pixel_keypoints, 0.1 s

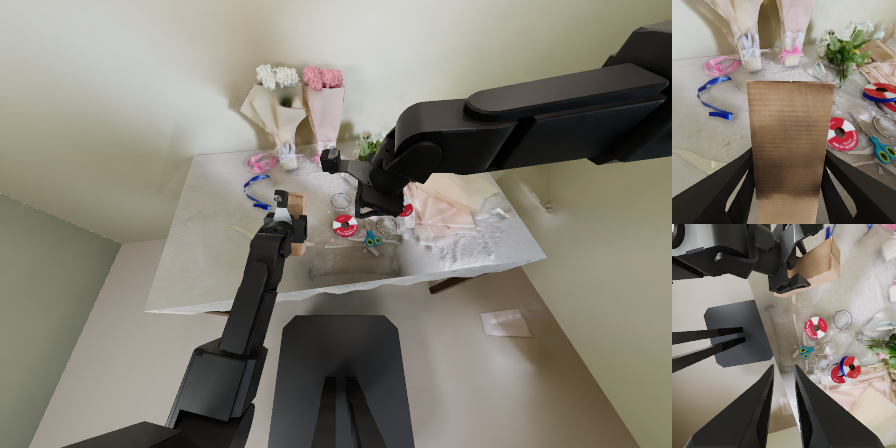R 50 -29 371, -30 43 85, 18 -85 49, 23. L -122 -20 557, 11 -41 90, 99 9 -8, 57. Base. Camera 630, 0 -50 -86

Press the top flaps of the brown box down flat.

R560416500524494496526463504 L443502516469482519447479517 B500500500
